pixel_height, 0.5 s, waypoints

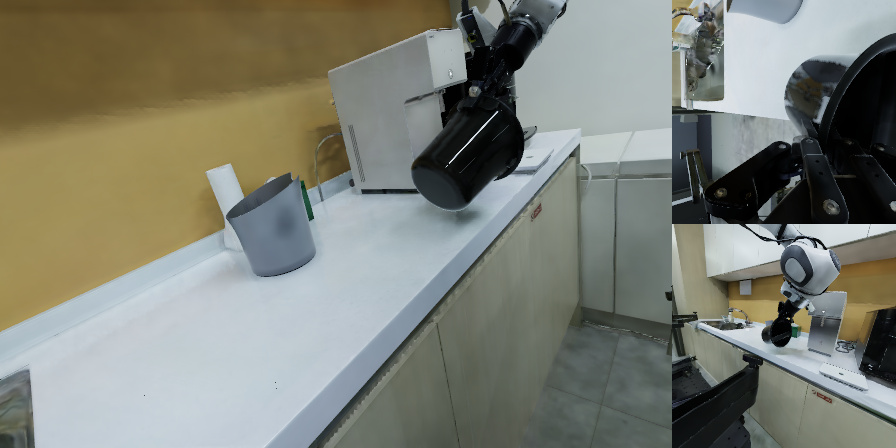R 246 58 656, -72 60 -35, 44 78 44, 12. Camera 656, -8 31 95, 97 25 0

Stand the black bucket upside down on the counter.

R446127576481556551488
